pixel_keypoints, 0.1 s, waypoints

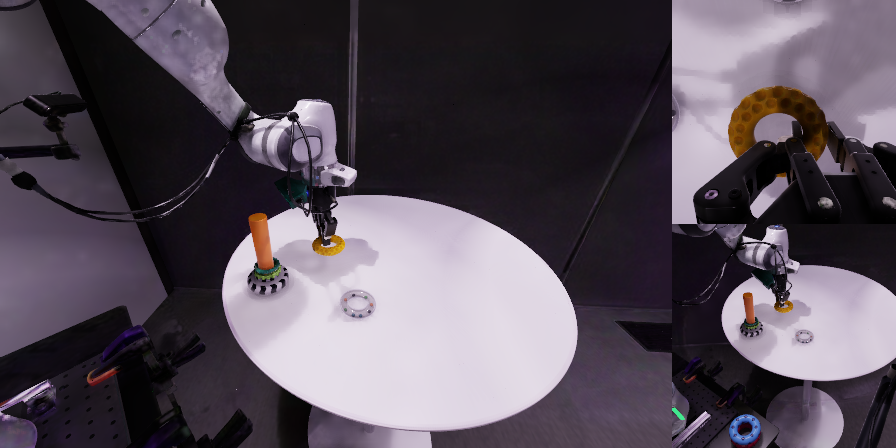R -33 40 713, 4 87 49, -41 -43 80, 25. Camera 454, -1 -88 -48

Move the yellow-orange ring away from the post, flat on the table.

R505481503506543516503537488
